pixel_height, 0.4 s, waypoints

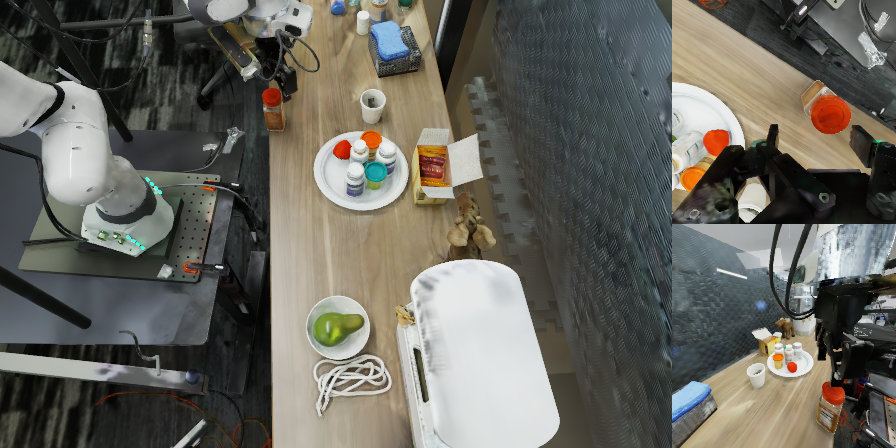R -132 789 732, 0 100 -3, -58 3 82, 67. Camera 931, 0 89 45, 100 0 0

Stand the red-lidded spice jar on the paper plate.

R270086134503503500499
